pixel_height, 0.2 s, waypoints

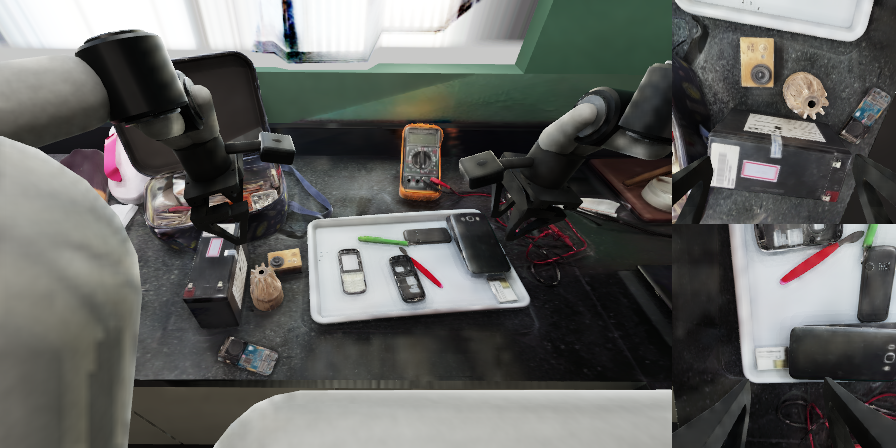R 257 358 347, -16 99 -2, -8 0 100, 46. L -143 345 347, 17 99 1, 25 -4 -97, 89. Base. Camera 523, 0 72 69, 100 -1 0

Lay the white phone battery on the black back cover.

R506237147497485500501 L237217177500500500501 B500500500
